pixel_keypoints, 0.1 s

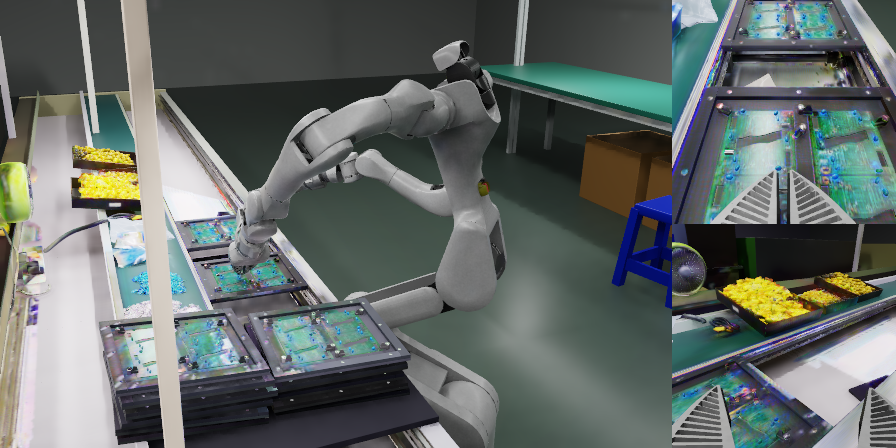R -246 -117 2354, -86 18 47, 40 -33 85, 118. L -256 123 1948, -24 41 88, 94 -11 31, 7. Base. Camera 806, 0 -94 -34

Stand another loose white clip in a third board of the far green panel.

R456436500415457500436439500 L413545500412569500405570501
